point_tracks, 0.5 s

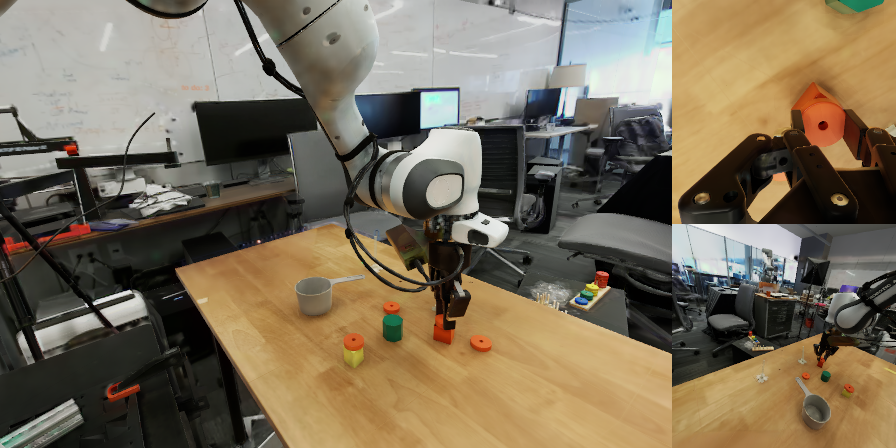R 208 178 630, 6 95 32, -6 -32 95, 36. Camera 429, -6 -95 -32
0: (448.3, 260.1, 0.592)
1: (451.0, 326.5, 0.603)
2: (439.9, 309.4, 0.656)

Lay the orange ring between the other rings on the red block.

0: (451.0, 251.7, 0.583)
1: (455.8, 322.6, 0.585)
2: (440.3, 299.9, 0.657)
